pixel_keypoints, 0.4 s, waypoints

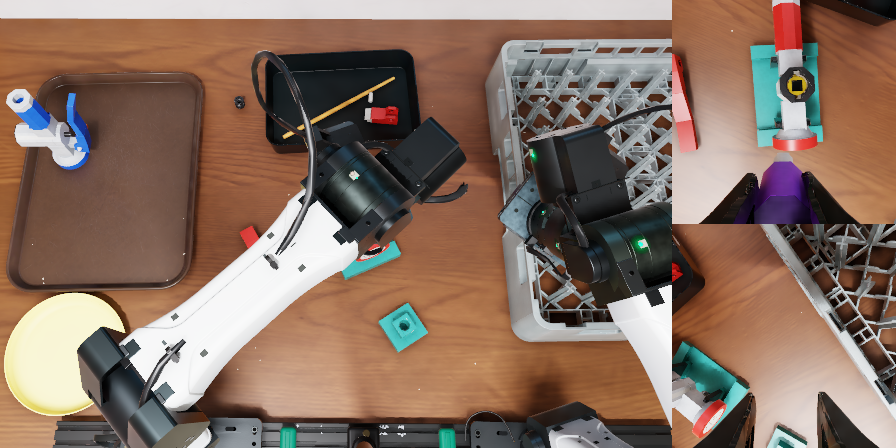R 239 -14 689, 6 -15 99, 81 58 4, 28. L 23 -20 704, -6 -5 100, 93 -36 4, 20. Camera 898, 0 -34 -94

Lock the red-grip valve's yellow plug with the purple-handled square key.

R727505500678466500709500500 L528417558524424549504435548
